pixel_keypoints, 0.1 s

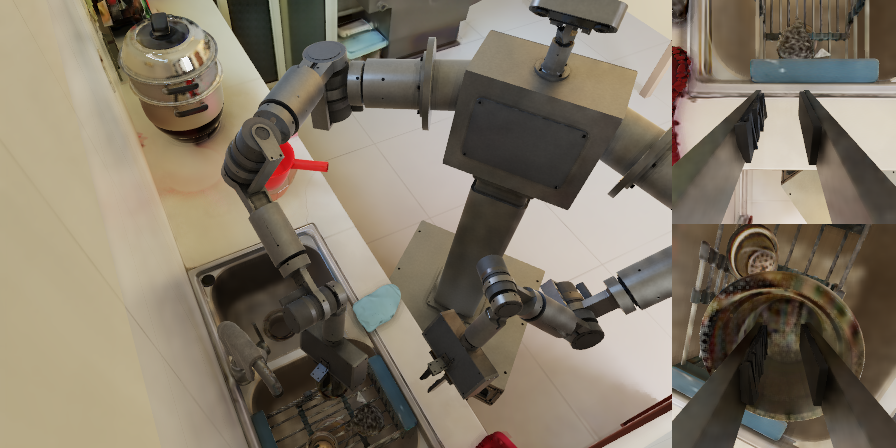R -12 382 1168, -4 80 60, -72 -43 54, 24. L 214 361 1136, -38 69 62, -44 -72 53, 24. Base. Camera 1228, 0 -59 -80

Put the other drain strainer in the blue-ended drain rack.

R497692500507757492483726509 L620694500589724498597746501 B500500500
